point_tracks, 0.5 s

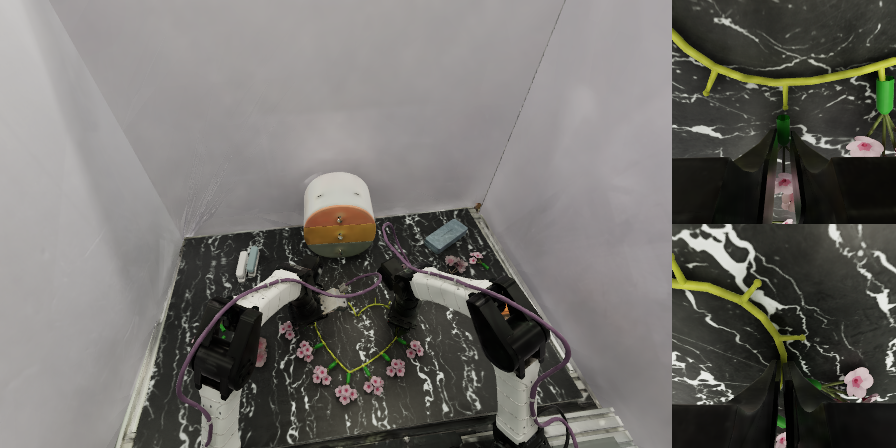R 179 304 919, 9 60 80, 91 28 -31, 5. L -99 292 922, 16 65 74, 28 69 -67, 9. Camera 892, -3 -70 -72
0: (401.7, 314.5, 0.824)
1: (394.4, 328.5, 0.923)
2: (402.7, 331.8, 0.915)
10: (290.8, 306.1, 0.833)
11: (302.7, 330.0, 0.913)
12: (300.6, 320.9, 0.932)

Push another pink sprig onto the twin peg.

0: (401.2, 313.7, 0.824)
1: (394.4, 328.1, 0.923)
2: (401.2, 330.8, 0.917)
10: (292.8, 305.0, 0.835)
11: (306.7, 326.9, 0.917)
12: (305.2, 320.8, 0.930)
